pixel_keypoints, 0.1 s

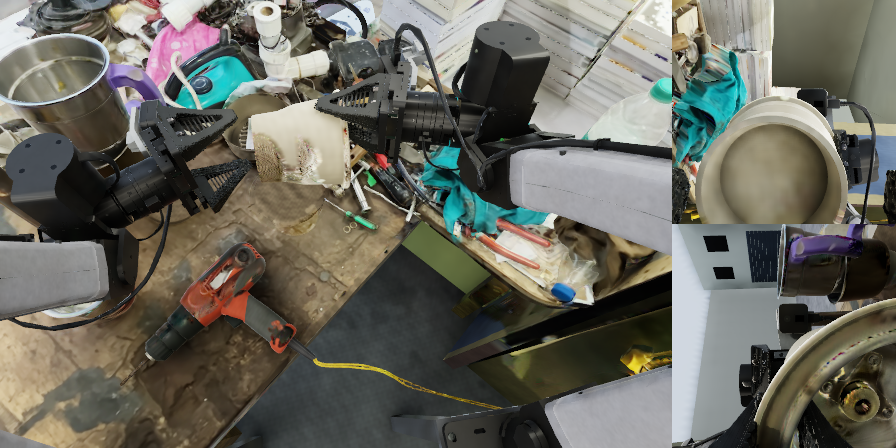R -9 -133 450, -98 -13 13, 6 47 88, 18. L -126 -98 475, 82 -50 28, 3 -45 -89, 93. Camera 633, 4 -43 -90

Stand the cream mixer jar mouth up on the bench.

R593329486489326527492342493 L279477466370361490384451494
